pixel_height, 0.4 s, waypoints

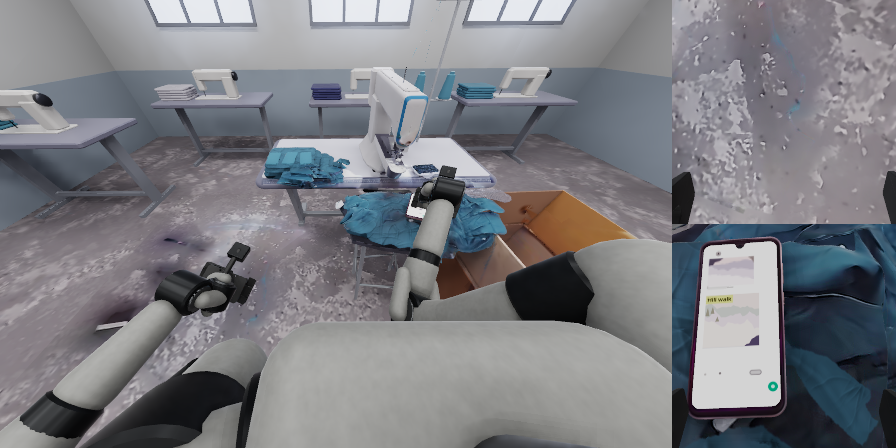R 339 427 513, 33 68 65, 89 0 -45, 89. L -308 520 273, -19 82 54, 91 36 -22, 89. Base. Camera 520, 0 71 70, 100 0 0

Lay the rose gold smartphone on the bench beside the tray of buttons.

R433204093500500500500 L234280000500500500500 B519504512
